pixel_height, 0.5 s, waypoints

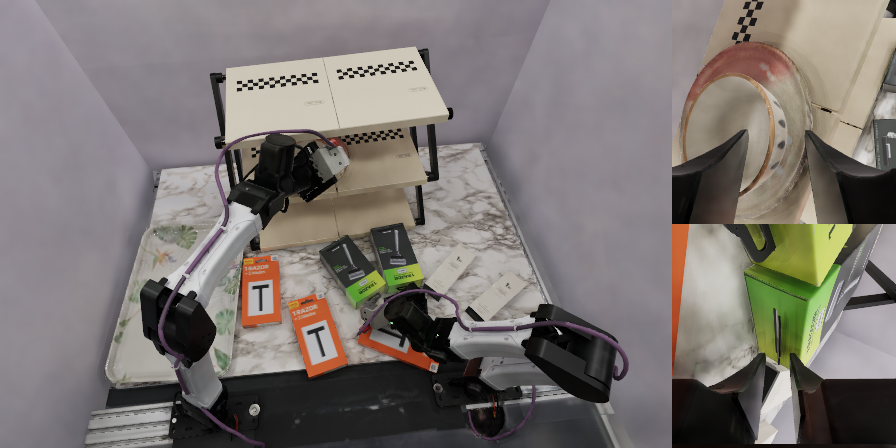R 175 919 400, -15 55 82, -13 -83 54, 19. L -55 677 597, 58 43 69, 50 49 -72, 49. Camera 962, -2 83 55, 100 2 0

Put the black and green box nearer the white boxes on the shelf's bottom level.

R409289042498498501481 L314192312498504498507
